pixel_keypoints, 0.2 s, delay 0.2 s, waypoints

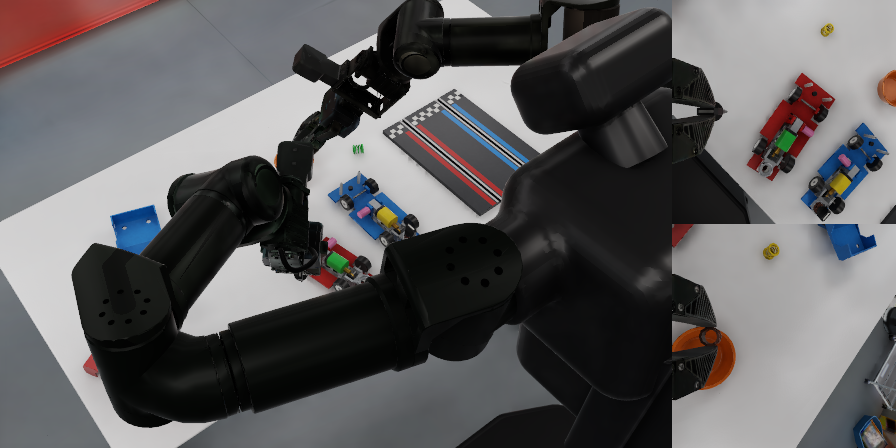R -75 -138 1497, -60 43 67, 12 -78 61, 18. L -55 73 1233, 3 32 95, 100 4 -4, 7. Camera 1170, -1 -62 -78

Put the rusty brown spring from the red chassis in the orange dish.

R492340522453395523456381518 L458537500471571500457570500
